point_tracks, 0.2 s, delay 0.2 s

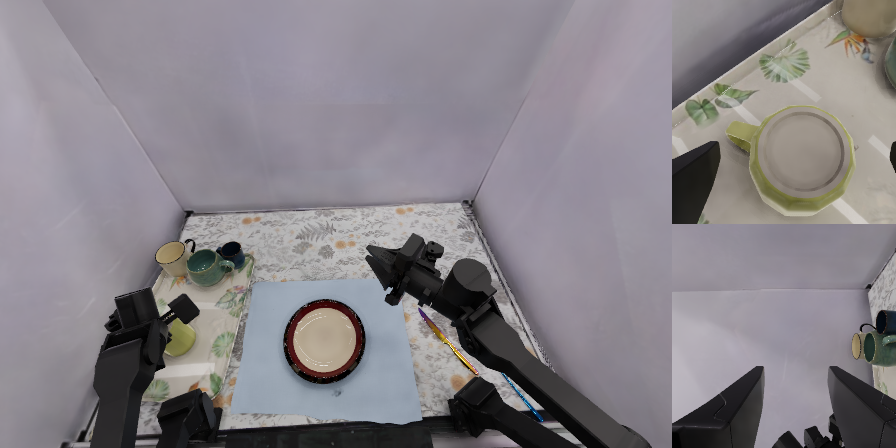R 73 64 562, -79 -46 41, 2 65 76, 32. L -432 245 653, -49 12 86, 68 -56 47, 86. Camera 797, -2 -66 -75
0: (424.7, 286.9, 0.513)
1: (372.2, 247.6, 0.543)
2: (370.2, 261.8, 0.582)
10: (151.6, 337.8, 0.550)
11: (177.2, 310.3, 0.678)
12: (133.5, 342.8, 0.628)

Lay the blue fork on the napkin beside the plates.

0: (424.6, 286.8, 0.513)
1: (372.1, 247.6, 0.543)
2: (370.1, 261.8, 0.582)
10: (150.8, 337.3, 0.548)
11: (176.8, 309.9, 0.676)
12: (132.8, 342.5, 0.626)
